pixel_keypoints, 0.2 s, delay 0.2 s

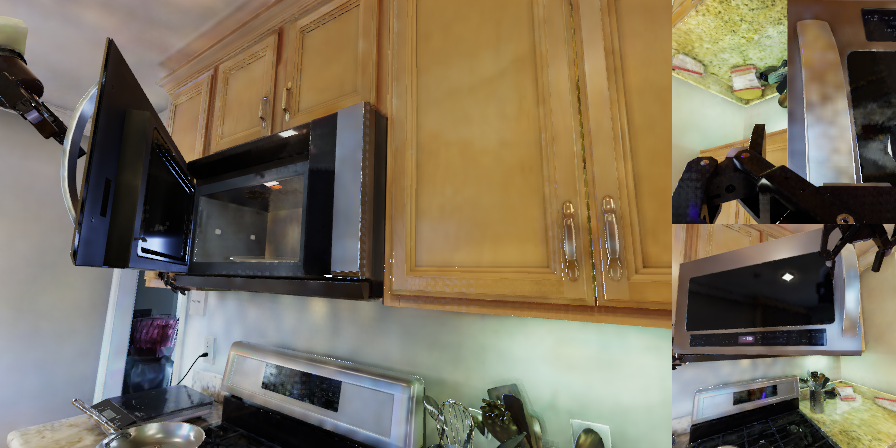R -449 -129 583, 66 75 3, -22 15 96, 88. Camera 524, 4 -99 17

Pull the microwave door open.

R159258498188316498226359499
